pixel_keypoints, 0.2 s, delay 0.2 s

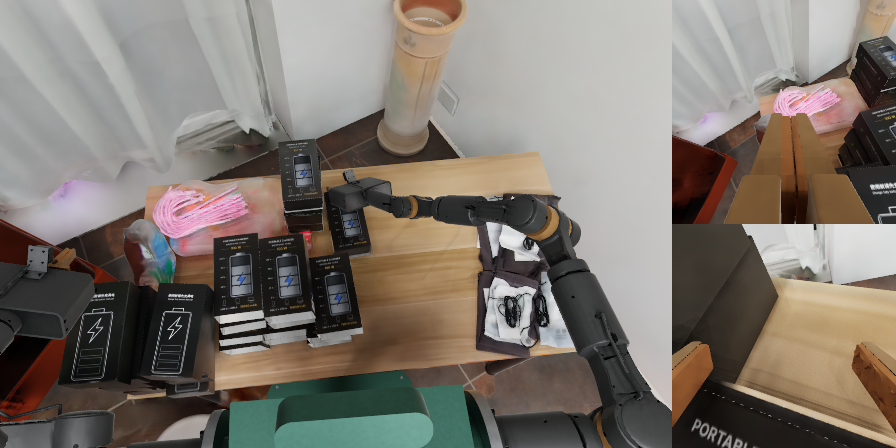R 12 -107 1274, -50 -24 83, 86 -30 42, 61. L -424 51 710, 1 -50 86, 99 14 7, 0. Camera 1162, -1 -44 -90

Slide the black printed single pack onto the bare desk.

R527457500494450501515440498 L188622501241548501228546501
